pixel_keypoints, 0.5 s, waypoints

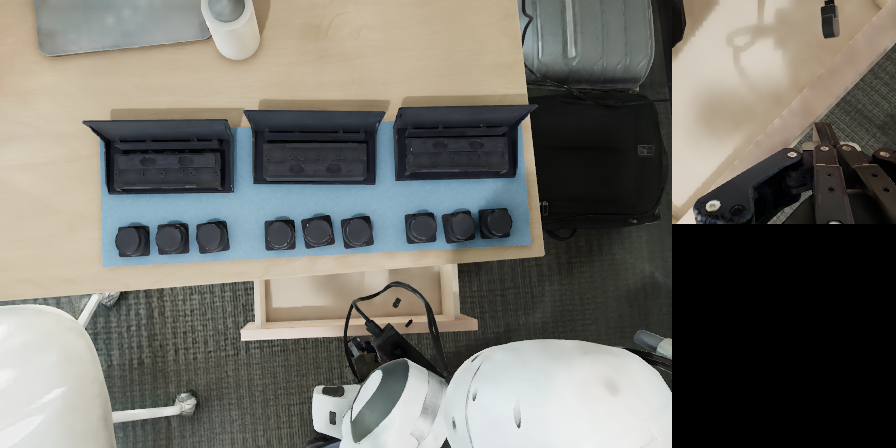R 70 199 938, 9 -33 94, 71 68 18, 0. Camera 793, 4 -7 -100

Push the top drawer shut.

R533682547533587507542594512
